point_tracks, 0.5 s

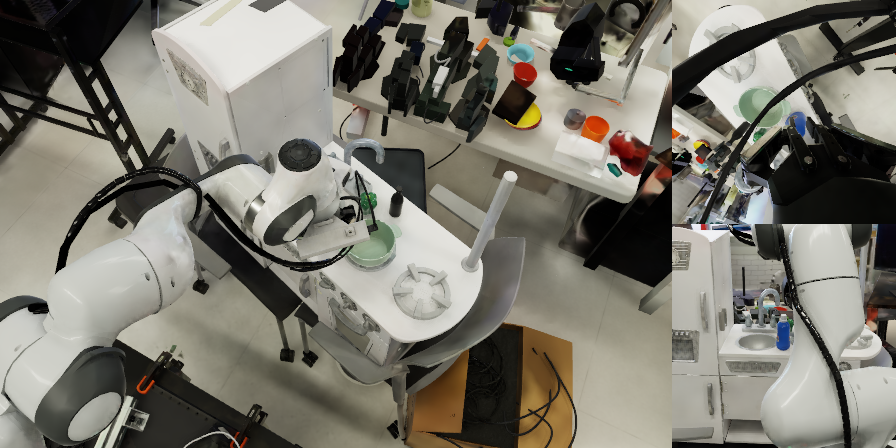R -15 26 1174, 13 40 91, -96 30 0, 27. Camera 1434, 0 -52 -85
0: (320.8, 212.8, 1.065)
1: (339.6, 232.7, 1.174)
2: (318.9, 239.1, 1.174)

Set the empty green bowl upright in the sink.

0: (333.4, 213.7, 1.101)
1: (349.8, 235.3, 1.208)
2: (329.9, 241.9, 1.206)
